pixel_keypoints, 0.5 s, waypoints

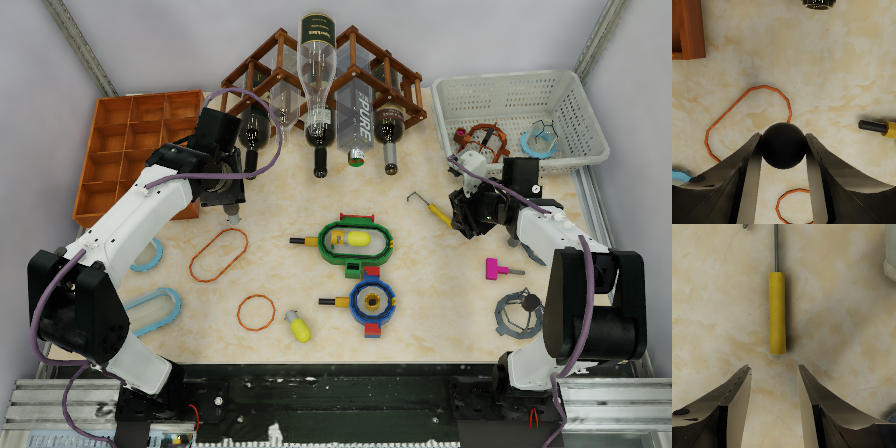R 258 -14 1022, -43 -13 89, 77 -57 29, 33. L -210 -54 963, -4 -5 100, 99 -12 4, 32. Camera 957, -4 -48 -87

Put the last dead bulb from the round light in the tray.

R666498500616495502632476499 L320389562347420551338421553
